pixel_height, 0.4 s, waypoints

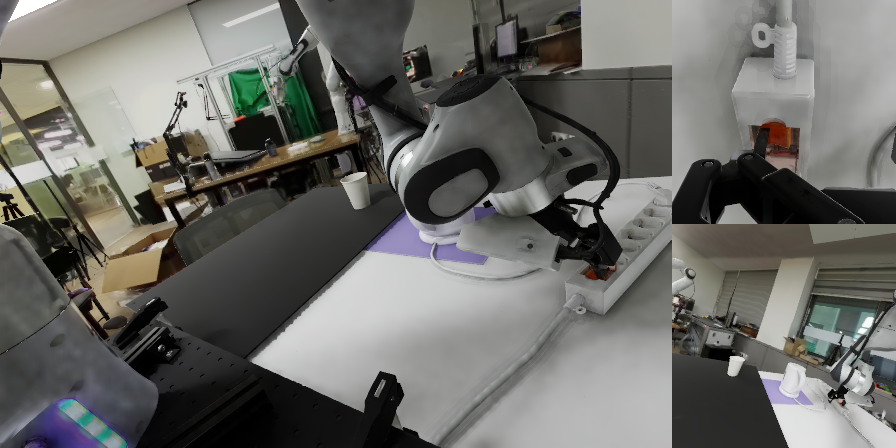R 273 356 453, 39 91 14, -50 8 86, 88. Camera 391, -11 36 93, 95 30 0

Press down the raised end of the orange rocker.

R566248071500500501499
